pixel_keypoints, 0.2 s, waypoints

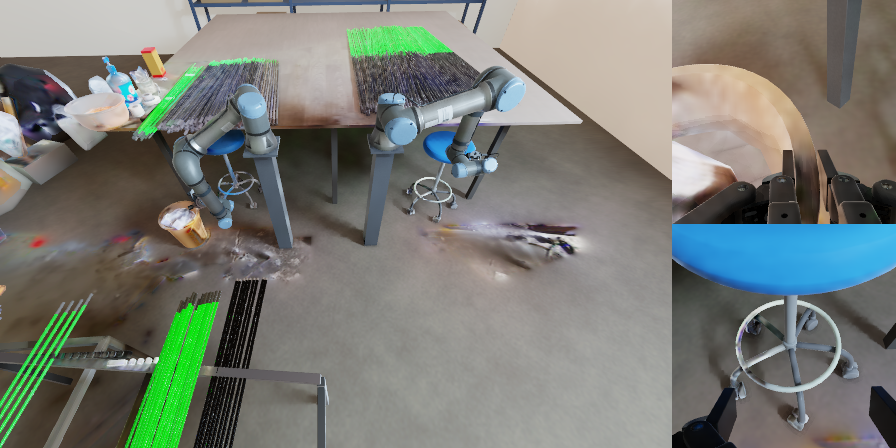R 755 -310 1622, -1 -7 100, 100 -1 1, 88. L -950 -128 1801, -66 5 75, 64 -49 59, 18. Camera 759, 0 -65 -76

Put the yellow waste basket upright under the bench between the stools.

L367470498364471496362473503
